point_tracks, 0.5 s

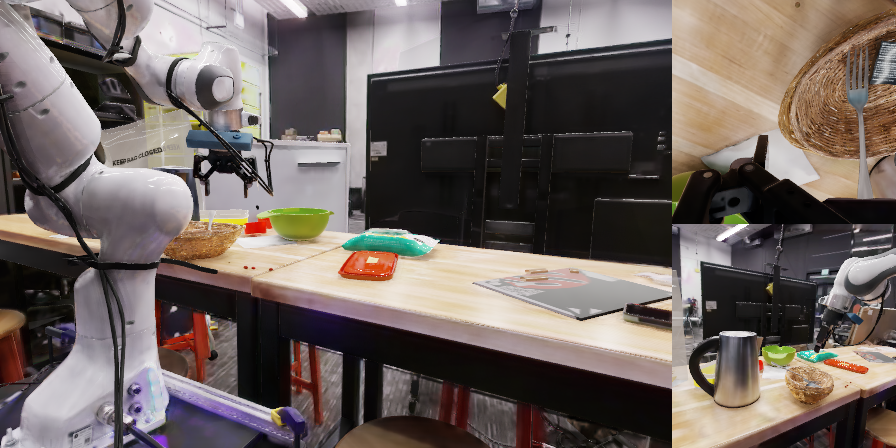R -269 -68 1005, -7 90 42, -100 -5 -5, 89. Camera 238, 1 -99 -15
0: (224.8, 148.8, 0.955)
1: (249.5, 197.7, 1.008)
2: (204.9, 195.3, 1.002)

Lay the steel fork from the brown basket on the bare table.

0: (204.1, 148.0, 0.984)
1: (229.1, 193.0, 1.054)
2: (184.7, 192.9, 1.031)
